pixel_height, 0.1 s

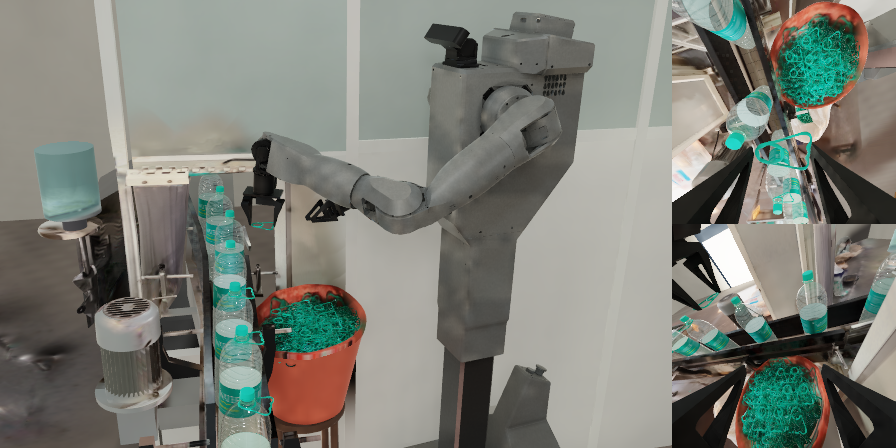R -75 701 1974, -88 35 -32, -22 30 93, 89. L -205 641 1773, -7 100 3, 99 7 -7, 65. Camera 1040, 0 34 94, 100 0 0

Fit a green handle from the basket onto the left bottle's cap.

R312219337 L259224391499502499495
